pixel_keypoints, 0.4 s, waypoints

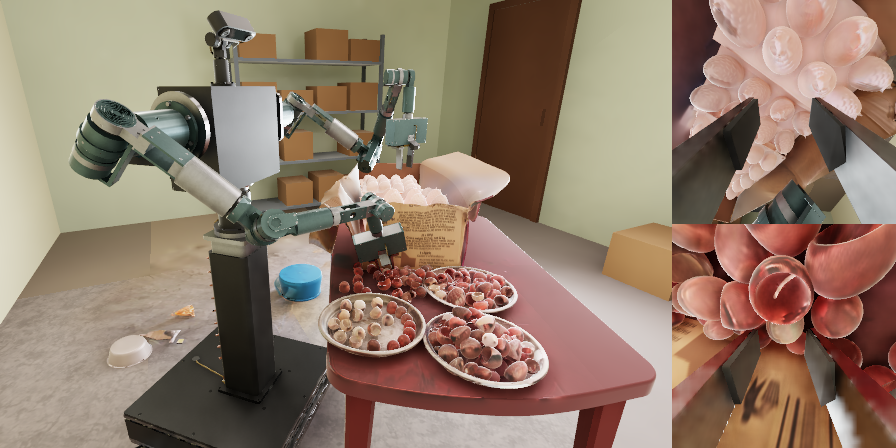R 161 139 1215, 25 72 65, -96 28 6, 36. L 238 -208 1303, 0 94 34, -82 19 -53, 40. Camera 578, 0 -94 -34

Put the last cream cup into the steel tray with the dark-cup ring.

R543526500557561500542566500 L570359500563413502573410498
